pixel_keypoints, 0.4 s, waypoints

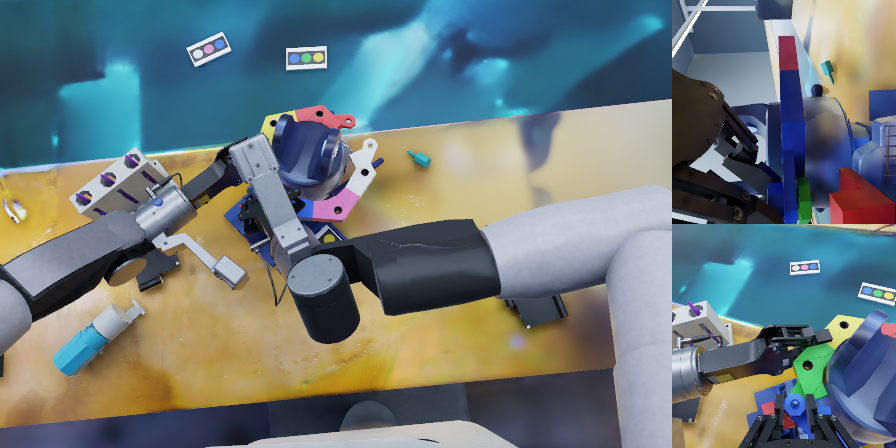R -106 -44 749, -37 -46 81, 90 -40 18, 20. L -113 -120 796, 75 -62 23, -4 31 95, 14. Camera 854, -6 -25 -97

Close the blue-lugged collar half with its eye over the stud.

R470495511423459504434446501 L362454500426387492425378508
